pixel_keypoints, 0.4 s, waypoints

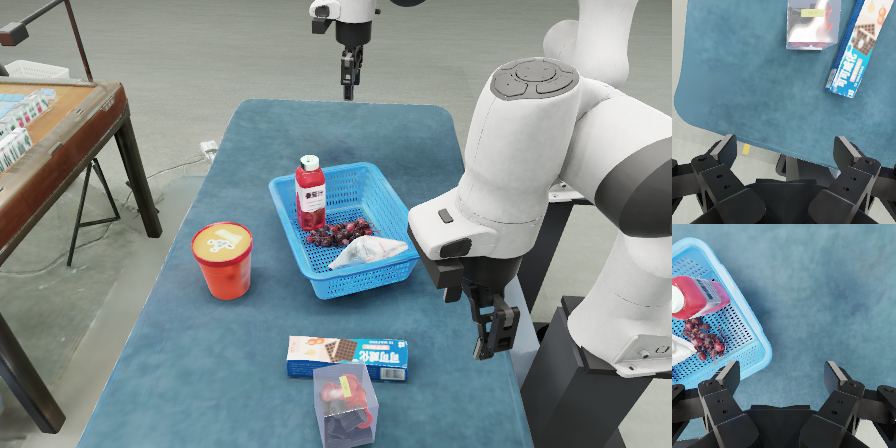R 36 -304 1118, -1 77 64, 20 -63 75, 75. L 165 127 632, -1 77 64, -23 -63 75, 85. Camera 765, 1 -77 -64

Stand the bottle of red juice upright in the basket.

done
